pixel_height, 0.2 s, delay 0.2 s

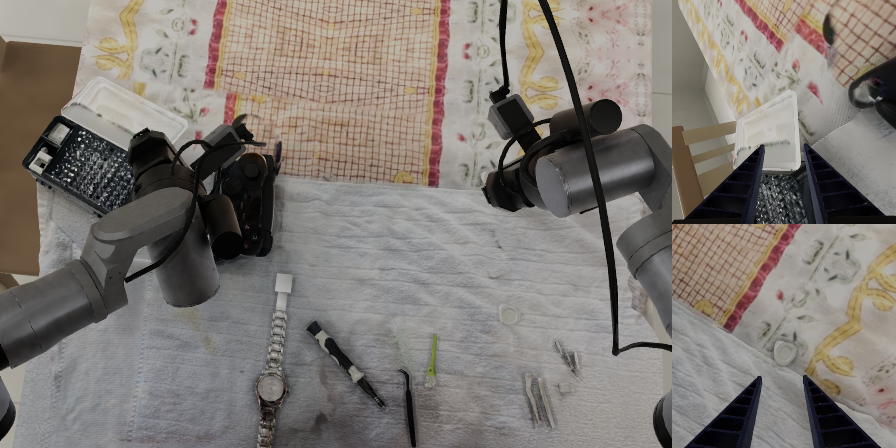R 233 1045 376, -19 92 35, 88 0 48, 43. L -242 1048 422, -21 68 70, 46 70 -55, 41. Camera 1104, 0 96 29, 100 0 0

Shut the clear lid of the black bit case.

R507180059500500500501 L161151053501501503501
